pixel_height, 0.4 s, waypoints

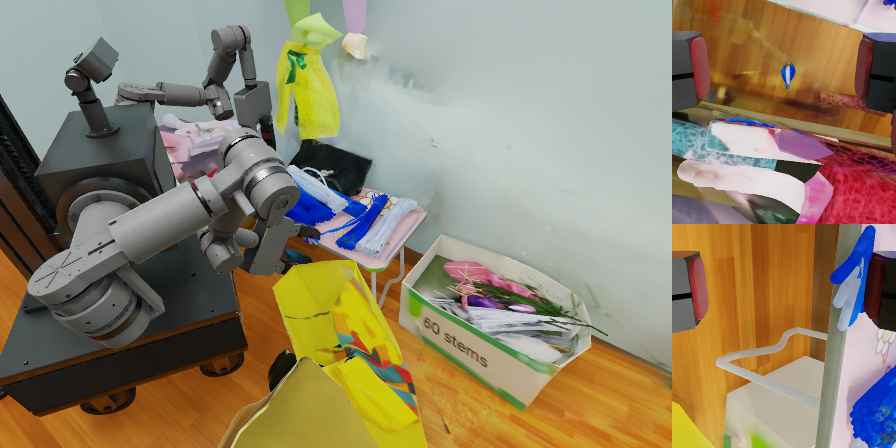R -102 829 856, 40 70 59, 39 -71 58, 106. L -293 693 1246, 2 100 -3, -37 -2 -93, 106. Camera 1138, 0 64 77, 100 0 0

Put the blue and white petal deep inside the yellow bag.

R311246320509502493500 L263160443500500500500
